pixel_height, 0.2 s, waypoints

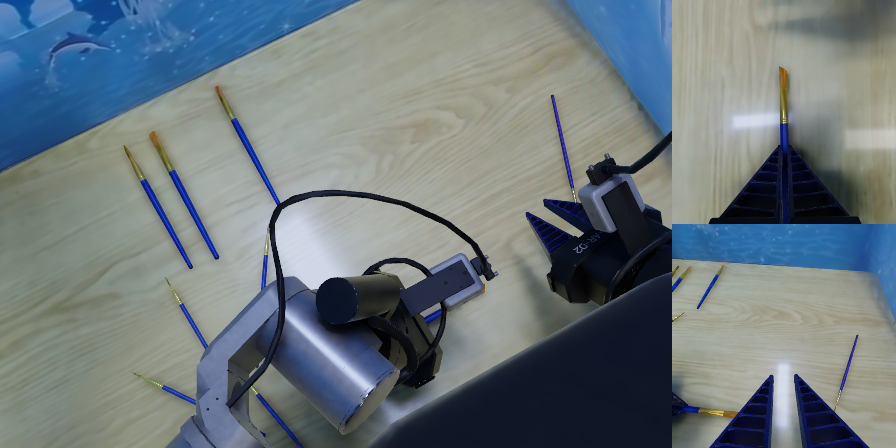R 214 763 253, -49 57 65, 80 1 60, 23. L 96 859 153, 44 86 25, 49 0 -87, 8. Camera 874, 0 95 30, 100 0 0

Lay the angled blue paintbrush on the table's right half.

R542211111500500500499 L423325012500500500492
